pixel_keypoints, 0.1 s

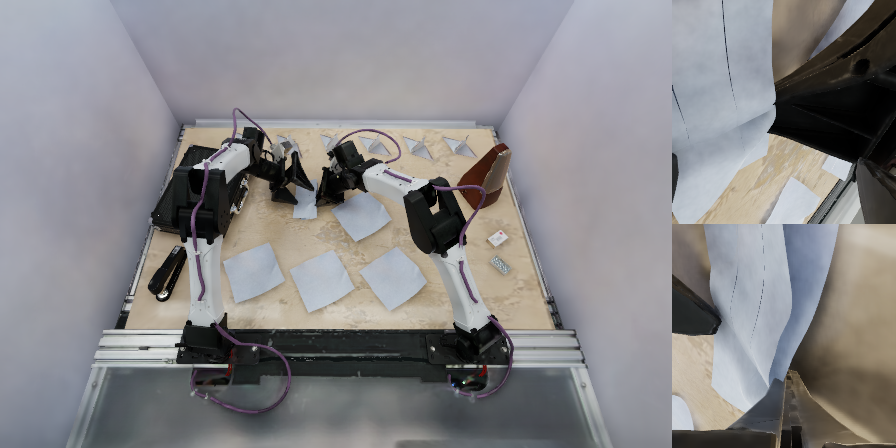R -64 -66 992, -67 18 72, 74 25 62, 0. L -104 -92 965, 79 26 56, 61 -38 -69, 87. Camera 856, 0 -48 -88

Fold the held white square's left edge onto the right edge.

R506451494478467497483470497 L429439509476444506455471510
